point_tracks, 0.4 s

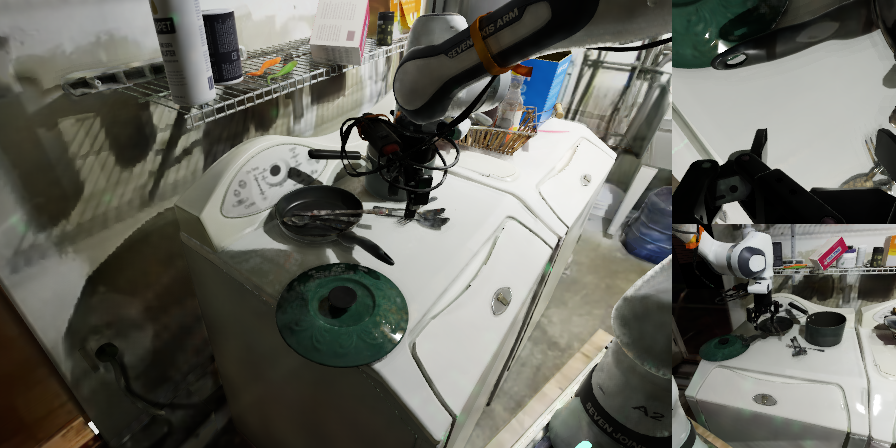R 131 -37 783, -8 82 57, -28 -56 78, 76. Camera 541, 1 -81 -58
0: (411.5, 150.7, 0.715)
1: (410.6, 218.7, 0.746)
2: (391.1, 193.8, 0.821)

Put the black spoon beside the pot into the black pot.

0: (424.5, 141.6, 0.769)
1: (412.9, 204.8, 0.800)
2: (409.4, 181.9, 0.878)
